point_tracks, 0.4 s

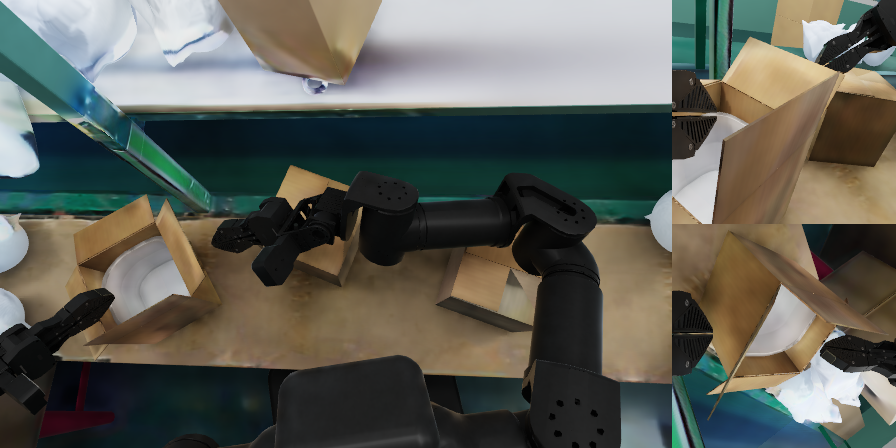R -216 29 837, -79 19 58, -49 -76 -43, 1. L -431 136 827, 57 -53 63, -4 74 67, 3. Camera 1043, -6 -26 -96
0: (265.7, 227.9, 0.767)
1: (224.3, 243.8, 0.842)
2: (217.5, 235.4, 0.832)
10: (40.0, 342.4, 0.752)
11: (105.6, 301.1, 0.835)
12: (101.8, 293.3, 0.820)

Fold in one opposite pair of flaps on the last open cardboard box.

0: (261.4, 228.4, 0.772)
1: (220.1, 244.2, 0.845)
2: (213.2, 235.3, 0.836)
10: (40.0, 344.0, 0.758)
11: (103.9, 301.1, 0.840)
12: (99.9, 293.5, 0.824)
